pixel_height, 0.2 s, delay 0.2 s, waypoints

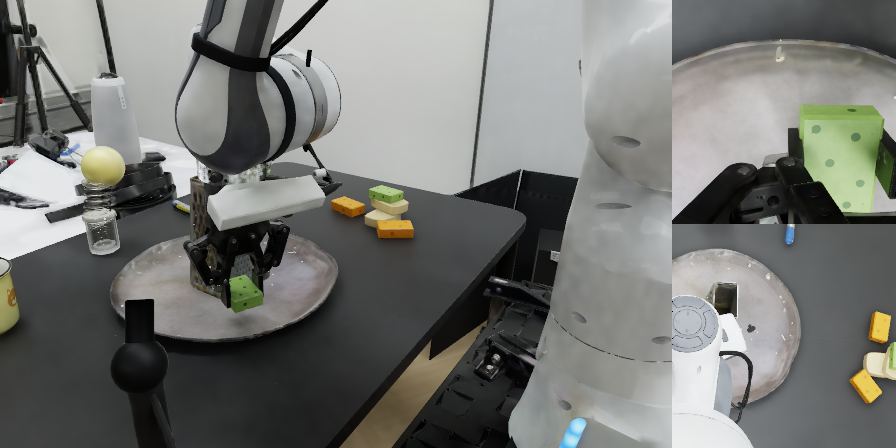R -124 371 620, 0 100 1, -84 0 -54, 43. Camera 427, 0 40 92, 100 -1 0

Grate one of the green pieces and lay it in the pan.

R238313019500507500460
